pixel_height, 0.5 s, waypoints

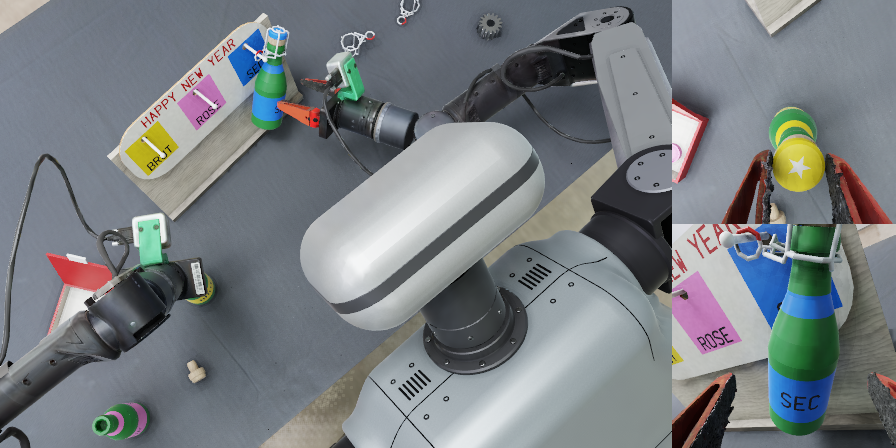R -59 930 436, -89 20 41, 45 51 73, 68. L -230 884 144, -6 94 35, 99 0 16, 27. Camera 1064, 0 97 24, 100 0 0

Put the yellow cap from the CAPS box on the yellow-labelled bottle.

R299097134500500499501 L174274176499500499473
